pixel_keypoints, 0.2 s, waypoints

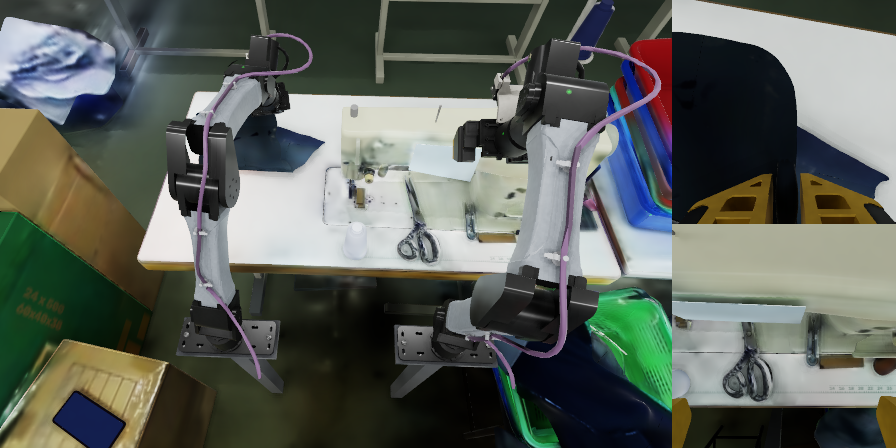R 280 -130 690, 1 4 100, 100 3 -2, 93. L -164 -303 975, -4 -13 99, 99 -15 2, 9. Camera 838, 0 -50 -86

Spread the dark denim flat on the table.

R685365500622391500687394500 L422305458434307458425309459
